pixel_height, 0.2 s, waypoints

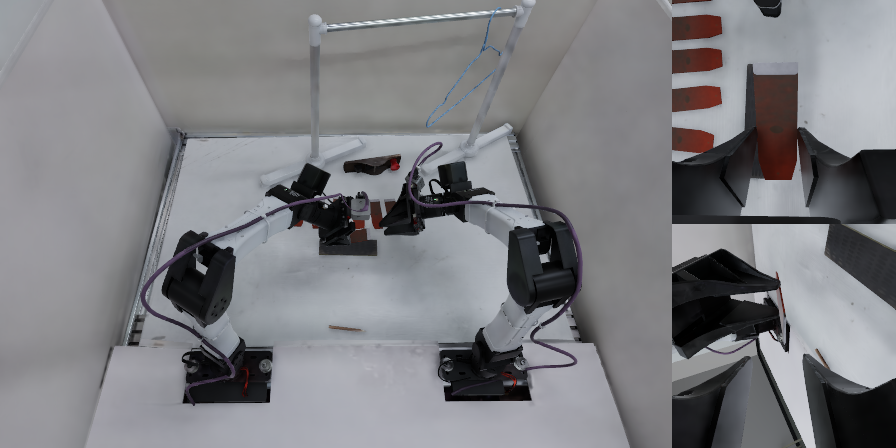R 127 821 470, -93 37 6, 37 93 3, 43. L 32 846 457, 76 65 2, 2 0 -100, 33. Camera 978, 0 87 50, 100 0 0

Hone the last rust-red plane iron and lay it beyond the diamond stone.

R386225159499499502501 L349232140502501497467
